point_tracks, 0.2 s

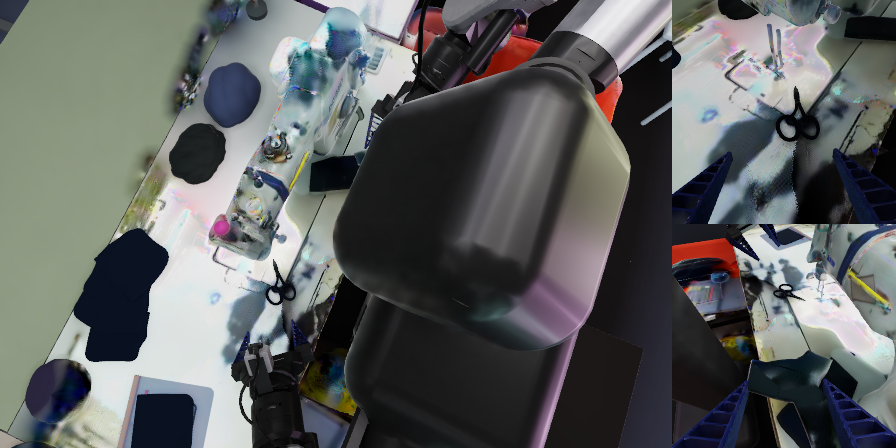R 93 -143 746, -53 74 42, -78 -62 12, 70. L -140 226 766, -21 -65 73, 97 -25 5, 96. Camera 899, 0 -18 -98
0: (416.8, 104.2, 0.696)
1: (398.3, 168.0, 0.741)
2: (364.0, 142.3, 0.752)
10: (275.4, 384.8, 0.679)
11: (297.0, 322.6, 0.770)
12: (244.0, 337.0, 0.763)

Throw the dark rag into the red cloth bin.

0: (419.5, 99.9, 0.694)
1: (399.8, 163.3, 0.741)
2: (367.6, 139.2, 0.750)
10: (275.2, 384.8, 0.679)
11: (297.0, 322.6, 0.770)
12: (243.7, 337.0, 0.763)
